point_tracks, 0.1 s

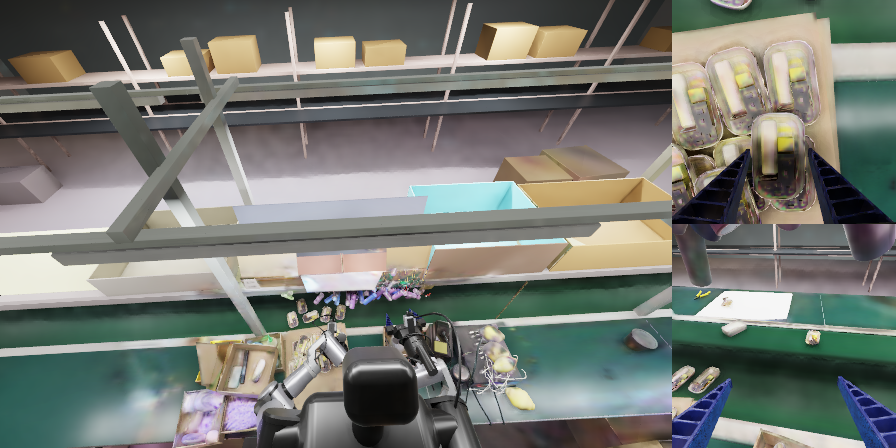R 279 396 1146, -19 -49 85, 98 -18 11, 103. L -8 604 1242, 3 42 91, 100 -3 -2, 60. Camera 1337, -3 -70 -71
0: (410.4, 336.2, 1.044)
1: (385.5, 316.1, 1.139)
2: (411.8, 310.1, 1.153)
10: (333.4, 350.1, 1.133)
11: (342.6, 349.2, 1.242)
12: (326.1, 349.6, 1.243)

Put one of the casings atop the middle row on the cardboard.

10: (333.4, 350.1, 1.133)
11: (342.3, 349.2, 1.242)
12: (326.5, 349.6, 1.243)
